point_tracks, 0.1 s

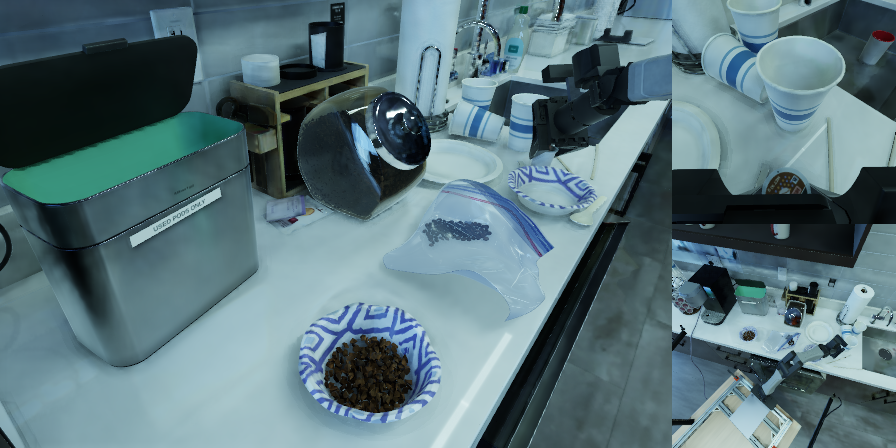R 441 -147 895, -8 10 99, 99 -7 9, 46. Camera 395, 0 -84 -54
0: (581.0, 137.7, 0.776)
1: (528.9, 155.5, 0.892)
2: (558.3, 153.8, 0.898)

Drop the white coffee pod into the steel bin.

0: (594.3, 118.9, 0.732)
1: (539.2, 135.0, 0.849)
2: (564.9, 133.6, 0.854)
